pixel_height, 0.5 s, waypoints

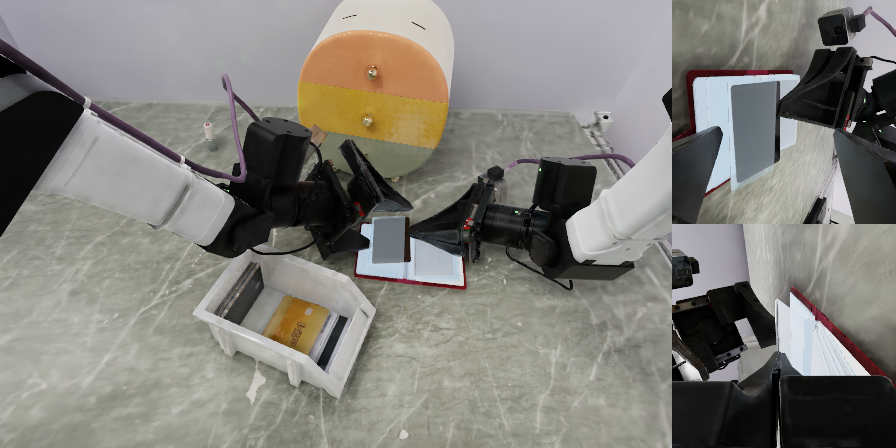R 133 464 405, -86 25 45, 25 97 -5, 0. L 75 442 397, 78 42 47, 49 -87 -3, 91. Camera 501, 2 75 66, 100 -3 0

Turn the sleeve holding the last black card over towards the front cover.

R416231032499503500499 L388222058501502499501
